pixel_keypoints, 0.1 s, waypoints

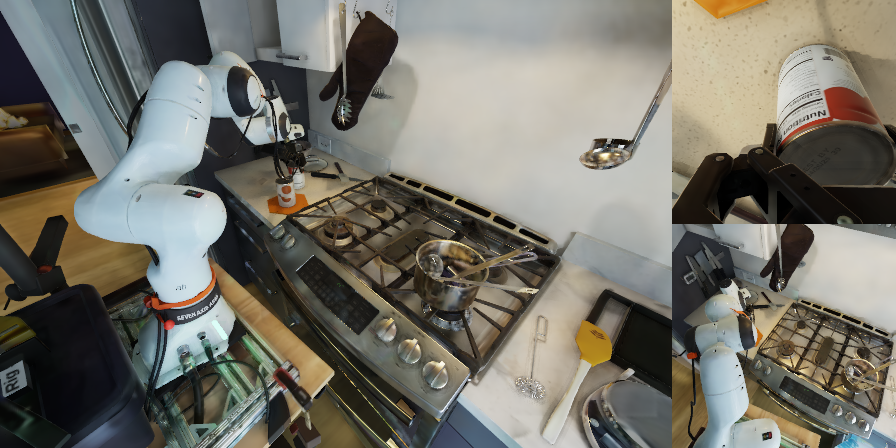R -190 -258 1282, 17 62 76, -84 -31 44, 76. Camera 630, -1 -81 -59

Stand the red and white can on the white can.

R451377480464412489454409475
